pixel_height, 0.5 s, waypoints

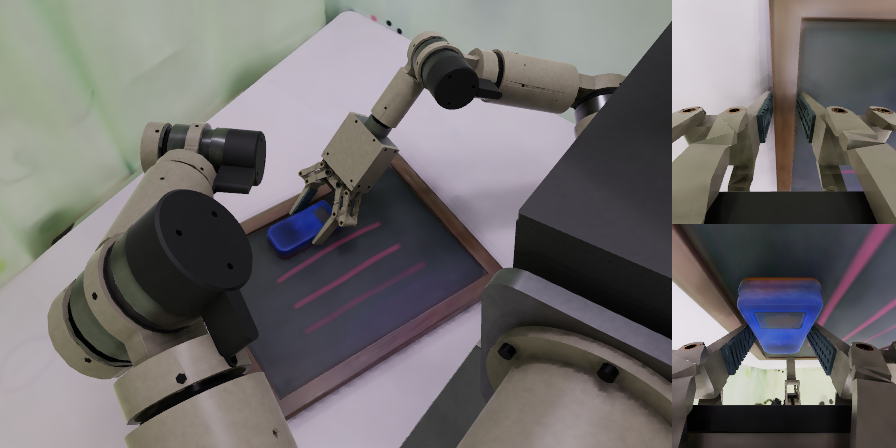R -42 833 572, -54 76 -37, 55 -1 -83, 55. L -185 835 453, 0 100 -1, 84 0 54, 25. Camera 861, 0 82 57, 100 0 0

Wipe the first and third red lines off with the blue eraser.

R292233028500500500495 L207294027500500500475
